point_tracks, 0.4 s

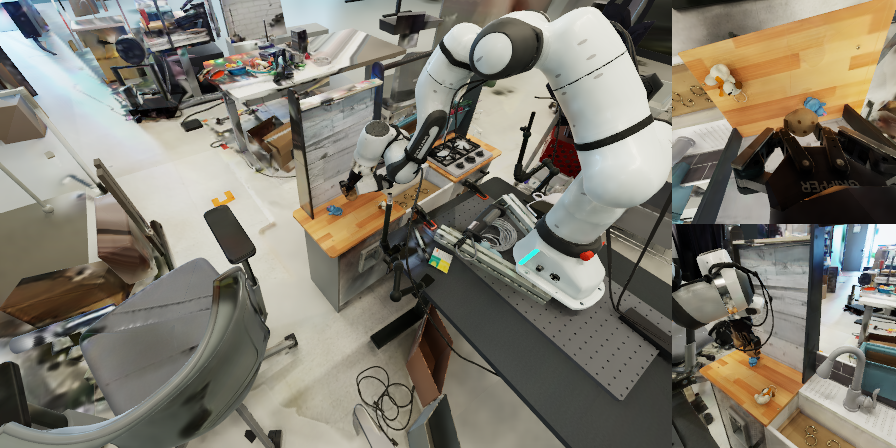R 64 -120 1140, -17 47 87, -90 28 -33, 45. Camera 884, 0 -66 -75
0: (359.3, 175.1, 1.036)
1: (359.2, 191.7, 1.151)
2: (344.7, 195.8, 1.129)

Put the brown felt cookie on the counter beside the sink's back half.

0: (371.8, 167.0, 1.052)
1: (365.7, 185.3, 1.160)
2: (360.4, 186.6, 1.152)
